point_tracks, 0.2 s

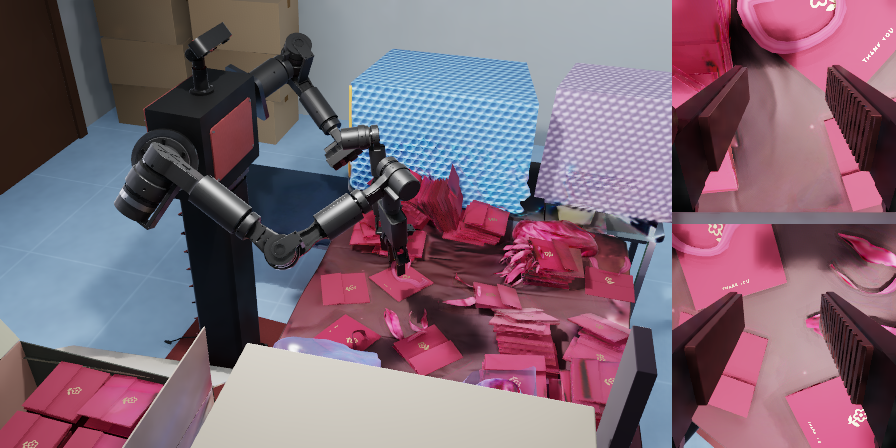R 167 111 1815, 12 68 73, 35 66 -67, 46. L 154 51 2000, 13 82 56, -26 57 -78, 49. Camera 1280, 0 -83 -56
0: (394.3, 235.5, 1.728)
1: (391.9, 256.1, 1.837)
2: (401.8, 273.0, 1.793)
10: (383.3, 208.0, 1.933)
11: (384.6, 247.8, 1.973)
12: (389.2, 234.4, 2.027)

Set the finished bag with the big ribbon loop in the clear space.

0: (396.9, 235.2, 1.740)
1: (393.8, 255.1, 1.851)
2: (404.6, 272.3, 1.806)
10: (382.5, 209.9, 1.936)
11: (382.8, 249.6, 1.977)
12: (388.6, 235.8, 2.031)
